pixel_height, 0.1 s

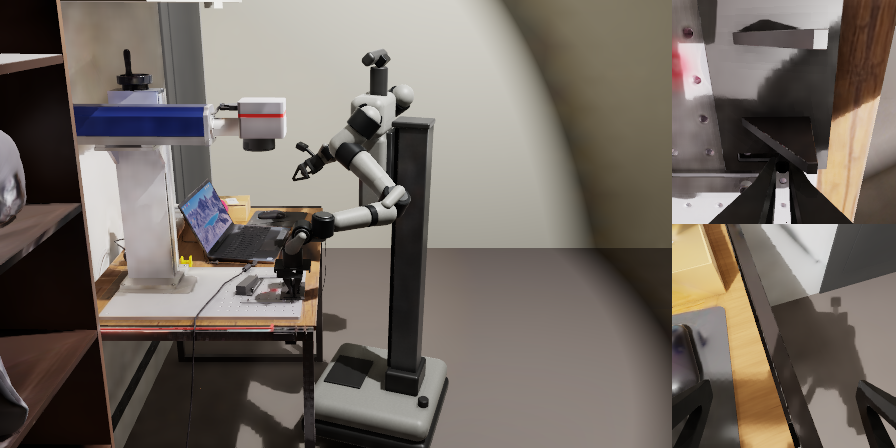R -154 696 2491, -74 63 26, 33 0 94, 89. L -124 794 1607, -1 100 4, 100 1 0, 8. Base. Camera 838, 0 34 94, 100 0 0

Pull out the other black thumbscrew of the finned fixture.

R299176142500500500500 L292291044500499500492 B500500500
